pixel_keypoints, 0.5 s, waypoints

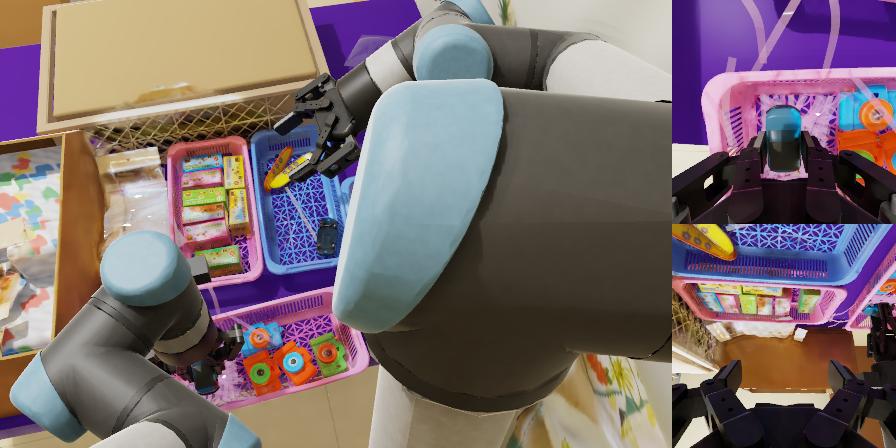R -63 -99 802, -79 49 37, 27 81 -52, 77. L -180 194 798, 0 54 84, 96 -23 15, 30. Camera 806, 0 -54 -84

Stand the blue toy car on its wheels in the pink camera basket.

R524315501445351501463435499 L349666501381710500356720503
